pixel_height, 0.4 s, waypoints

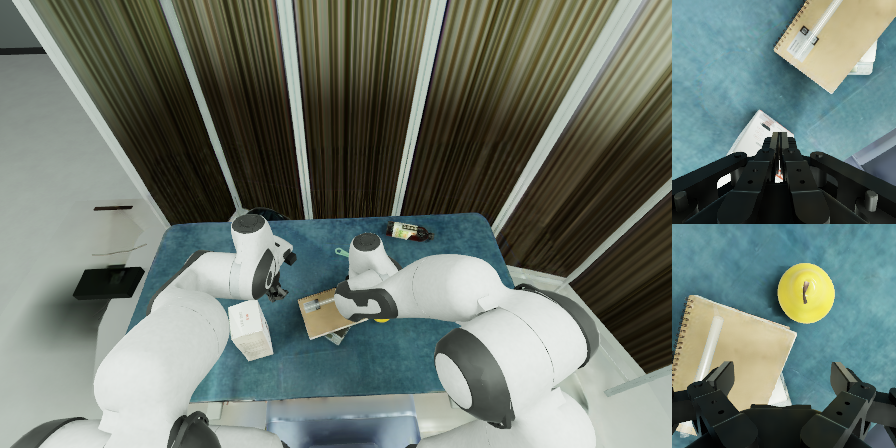R 76 973 475, 2 100 -2, 64 -3 -77, 85. L -194 856 443, 0 100 -1, 83 0 -56, 1. Camera 1099, -1 77 64, 100 1 0

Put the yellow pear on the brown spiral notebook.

R378303125502485503501 L272296243500500500499
